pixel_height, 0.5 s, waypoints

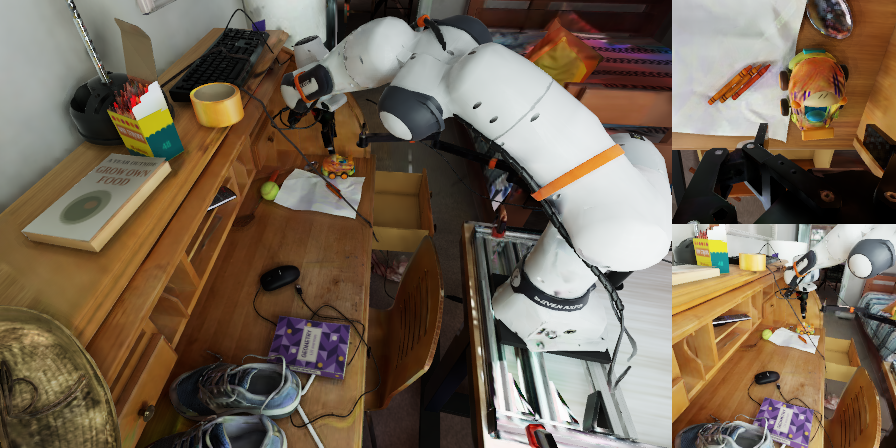R -9 624 975, 21 98 6, 5 -8 100, 89. Camera 925, 0 72 69, 100 0 0

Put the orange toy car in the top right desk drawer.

R337163215492495500500
